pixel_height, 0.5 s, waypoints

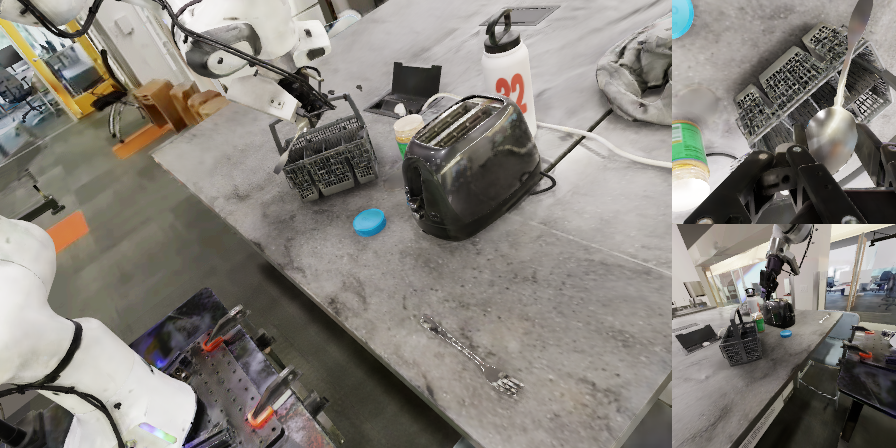R -209 361 844, -15 88 46, -78 -39 49, 40. Camera 610, -23 59 77, 93 36 0

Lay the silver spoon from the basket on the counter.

R326164198470558546479
